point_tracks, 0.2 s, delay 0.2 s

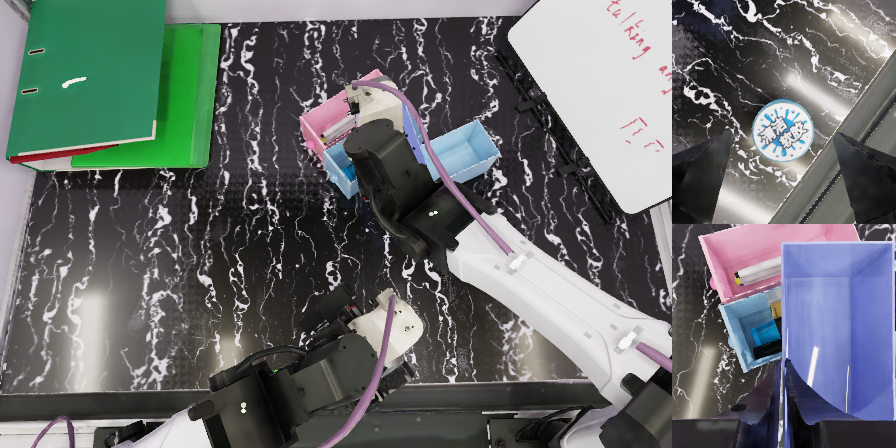R 55 -100 677, -17 -58 80, 96 -29 0, 2. L 34 163 622, 56 -19 81, 59 77 -22, 84. Camera 762, -1 -27 -96
0: (393.5, 200.5, 0.581)
1: (365.1, 160.5, 0.677)
2: (379.0, 156.3, 0.677)
10: (307.9, 381.5, 0.526)
11: (383.0, 371.9, 0.611)
12: (338.2, 310.1, 0.634)

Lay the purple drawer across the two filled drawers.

0: (367.1, 155.0, 0.574)
1: (322.4, 137.0, 0.669)
2: (333.2, 129.8, 0.672)
10: (307.8, 381.5, 0.526)
11: (383.0, 371.8, 0.611)
12: (338.2, 310.1, 0.634)
